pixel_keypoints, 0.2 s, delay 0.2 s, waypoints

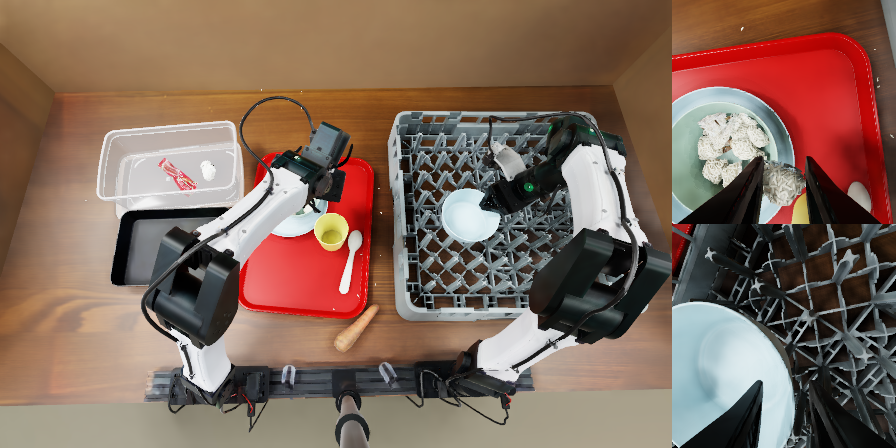R 329 -47 787, -33 25 91, 82 -40 41, 33. L -28 -91 831, 9 -7 99, 97 22 -7, 29. Camera 862, 0 -35 -94

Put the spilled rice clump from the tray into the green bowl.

R699437500644474498662460501 L473442501489448501471442501
